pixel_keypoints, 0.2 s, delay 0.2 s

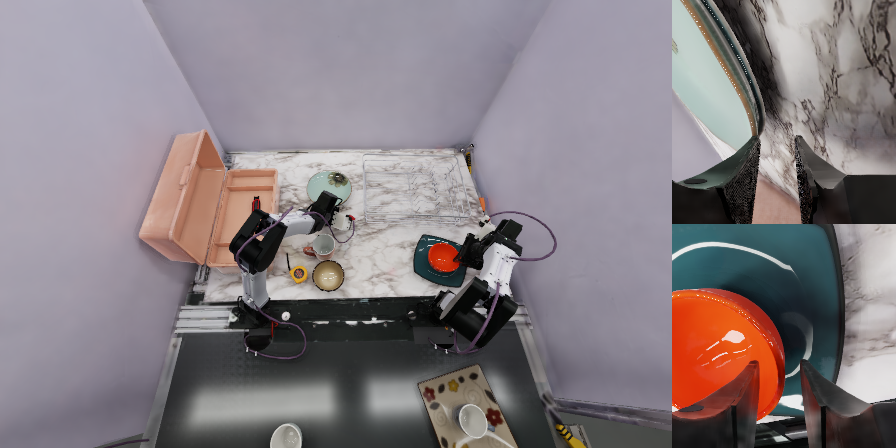R 440 127 933, -2 8 100, 91 42 -2, 28. L -65 -59 1086, 17 -19 97, -22 95 23, 26. Camera 950, 0 -49 -87

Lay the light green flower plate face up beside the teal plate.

R651550451623542458638553457 L479480495485478493488466494
